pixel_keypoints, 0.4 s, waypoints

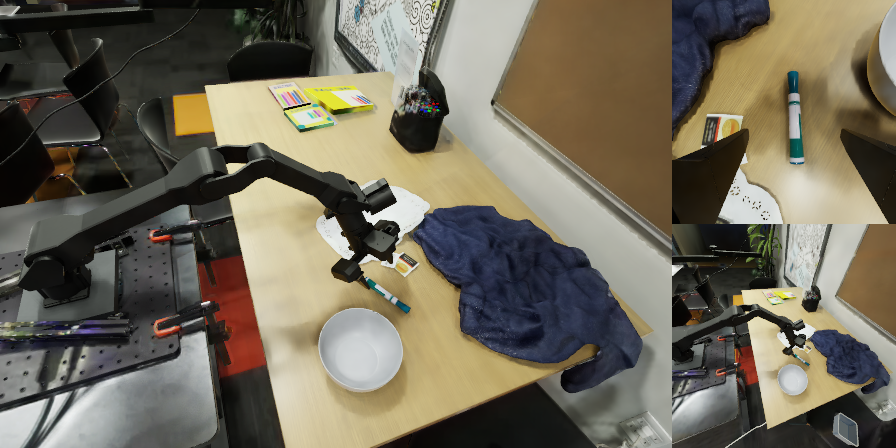R 99 114 830, 42 79 45, -66 61 -45, 86. Camera 743, 8 -69 -72

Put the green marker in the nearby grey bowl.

R523519507550564495535590520
